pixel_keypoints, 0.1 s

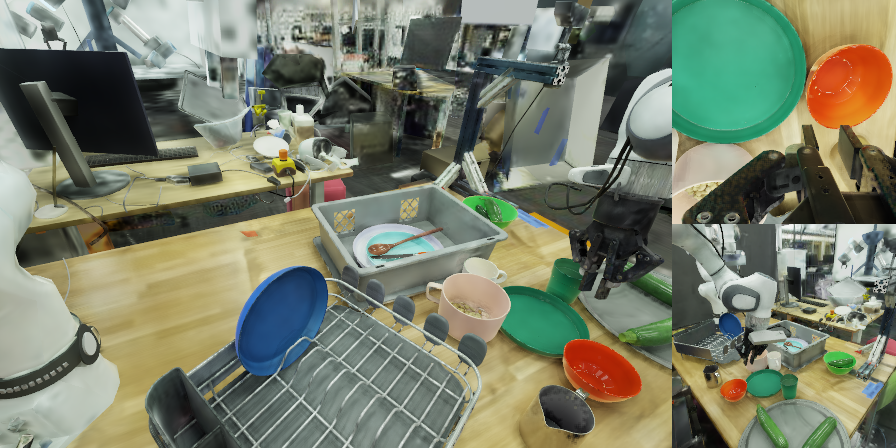R 445 111 566, -13 95 28, 28 30 -91, 23. Camera 546, 2 -84 -54

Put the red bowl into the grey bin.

R783514516740599515768620508
